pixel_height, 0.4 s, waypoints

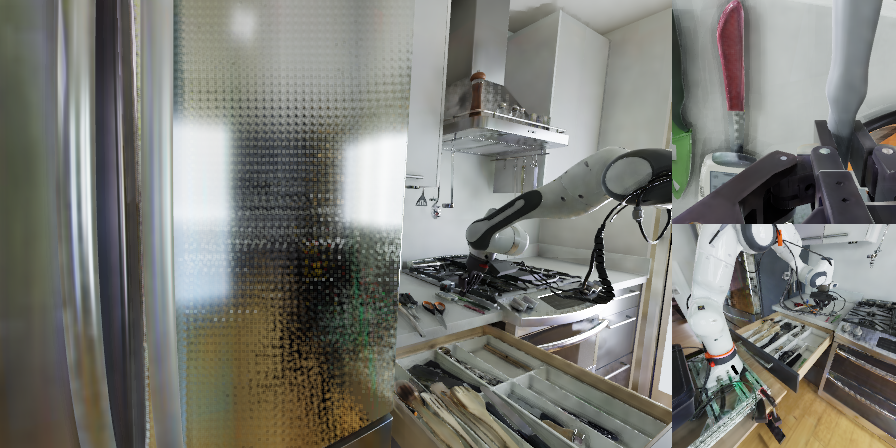R 508 350 1016, -18 95 25, -83 -1 -56, 15. Camera 429, 0 9 100, 100 -3 0

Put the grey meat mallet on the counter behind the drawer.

R444289065499508498485
